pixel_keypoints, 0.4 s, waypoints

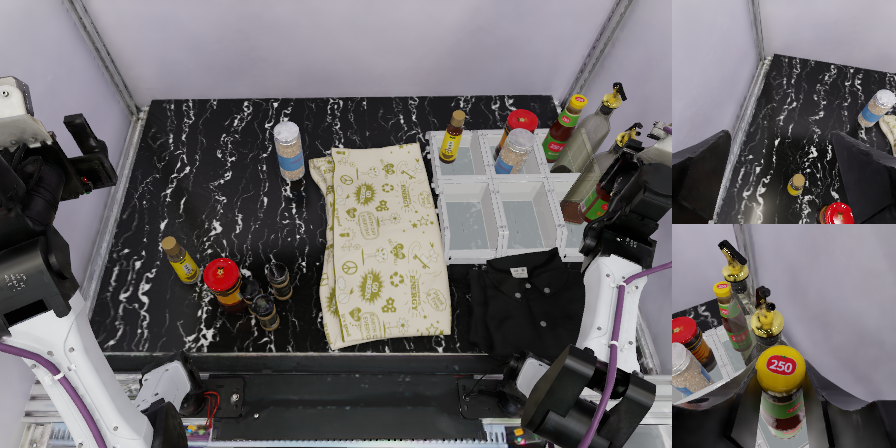R 516 -108 828, 49 -71 51, 87 41 -27, 32. L -361 -97 637, -20 -72 66, 98 -20 8, 86. Camera 953, -2 -51 -86

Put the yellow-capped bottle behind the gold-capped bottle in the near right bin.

R768499555776428548787434558 L214486500272380500191402500
